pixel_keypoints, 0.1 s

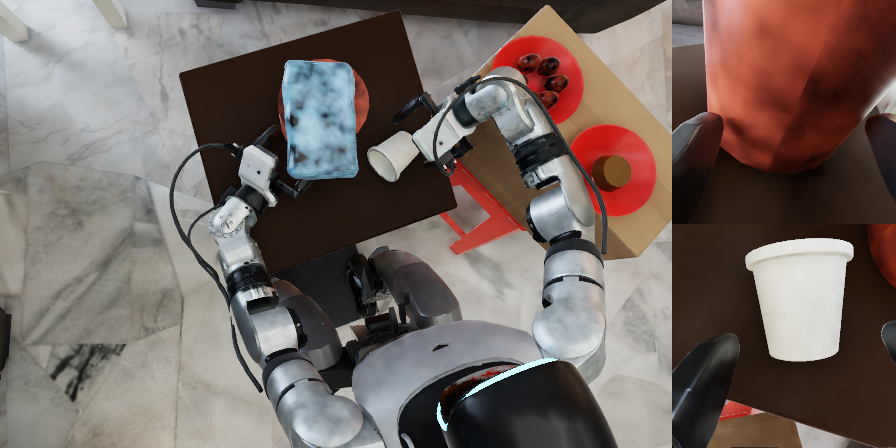R 124 -132 838, -58 27 77, -59 -79 -18, 78. L -62 -125 833, 57 -76 31, 82 53 -20, 78. Camera 1615, 13 -8 -99

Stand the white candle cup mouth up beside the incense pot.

R619342533581425529547353531 L415467500486407500437361500
